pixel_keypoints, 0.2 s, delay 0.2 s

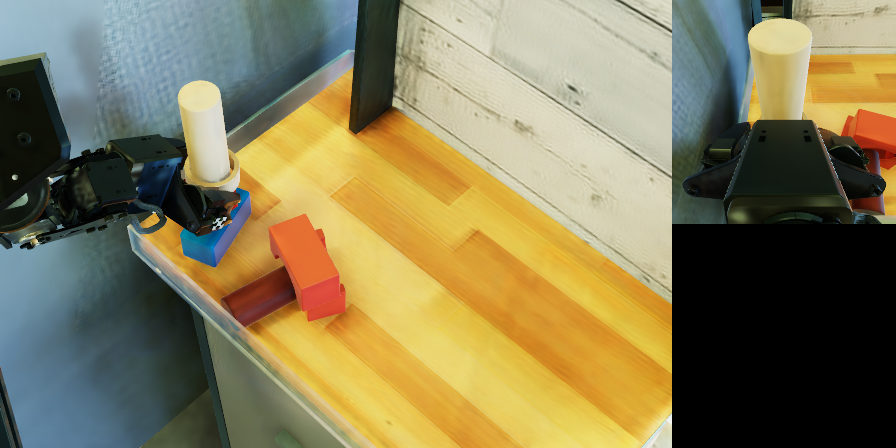R -98 -33 768, 59 -16 79, 71 57 -41, 55. Camera 670, 0 -59 -81

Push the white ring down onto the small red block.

R243464501344391495398459504
